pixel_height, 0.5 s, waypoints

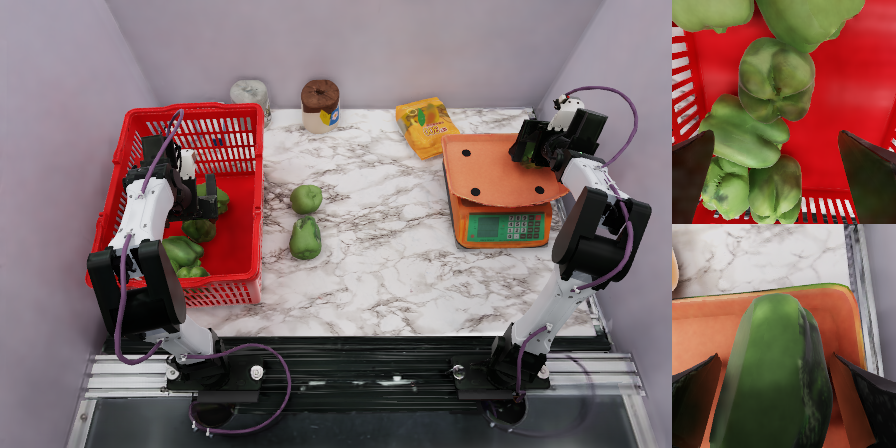R 494 826 677, 0 55 83, 100 8 -5, 92. L -340 839 485, -8 92 39, 99 3 12, 101. Camera 959, 0 87 49, 100 0 0

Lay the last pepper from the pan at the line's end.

R532151130499500501448 L191218120500500500501
